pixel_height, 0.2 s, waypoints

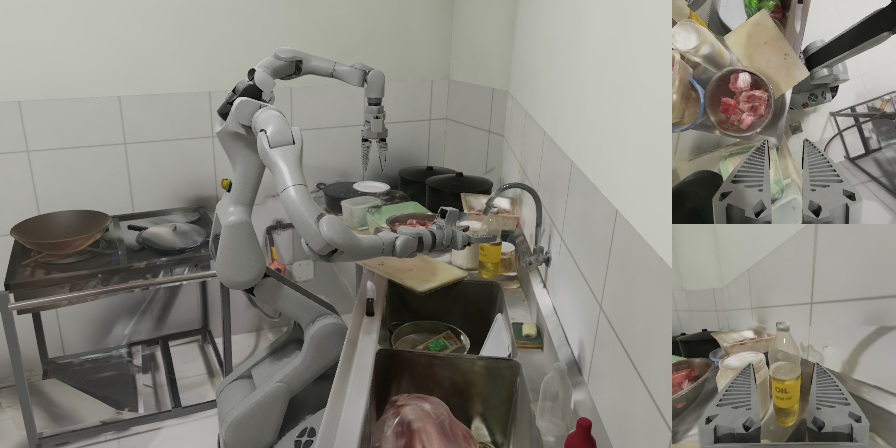R 475 704 1843, 79 15 59, 60 0 -80, 104. L 147 589 2246, 1 100 -9, -100 0 -7, 60. Base. Camera 1160, 0 34 94, 100 0 0

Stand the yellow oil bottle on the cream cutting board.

R487231456501501499501 L374168571500500500499 B500500500
